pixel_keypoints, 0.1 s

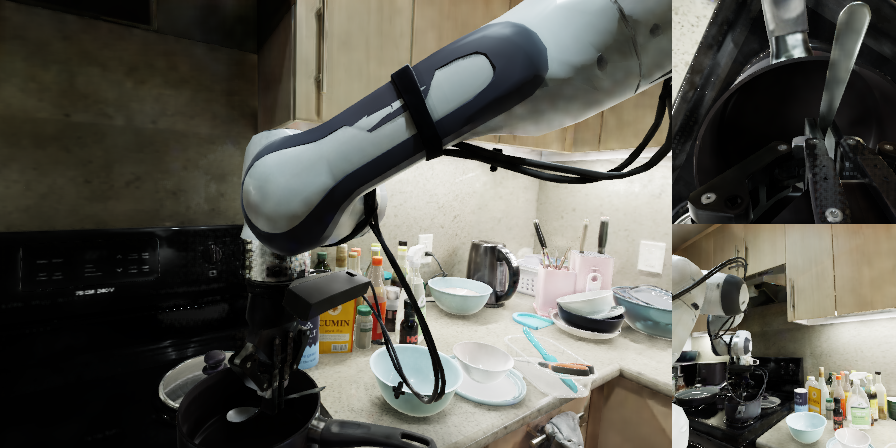R -83 234 432, -3 100 7, -53 5 -85, 9. Camera 442, 3 -99 -11

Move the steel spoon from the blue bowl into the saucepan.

R435652505441773506431785524
